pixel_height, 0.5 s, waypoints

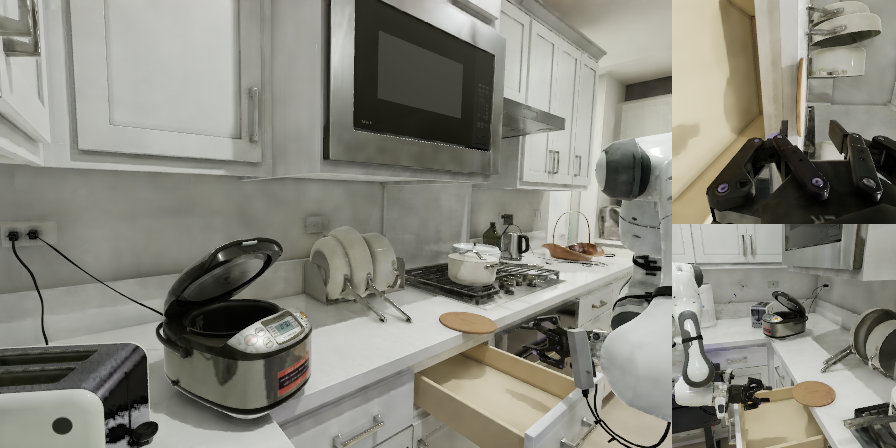R 559 404 922, -58 20 79, -10 -98 17, 50. Camera 431, 0 8 100, 100 -1 0

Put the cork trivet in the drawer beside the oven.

R486328006504502498499
